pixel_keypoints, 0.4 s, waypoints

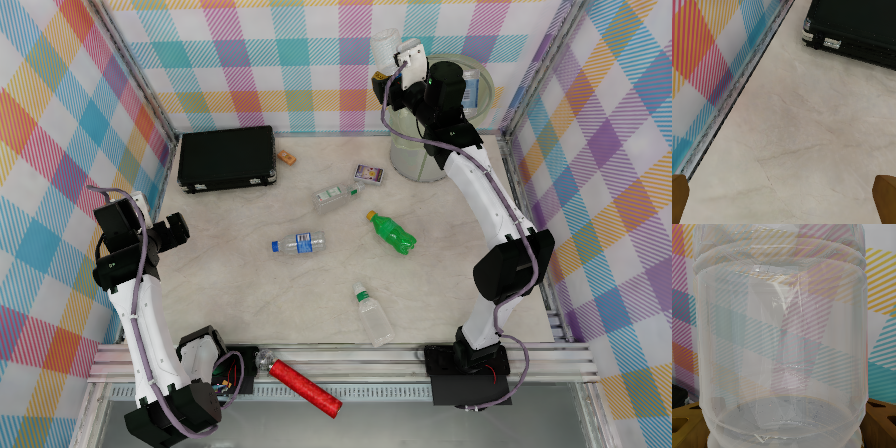R 122 -335 801, -41 -75 51, 89 -46 3, 60. L -406 19 823, -29 -21 94, 91 -37 19, 91. Camera 970, -2 -50 -87

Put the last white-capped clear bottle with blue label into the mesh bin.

R605285533573236524597226522 L309534500346498501293528499
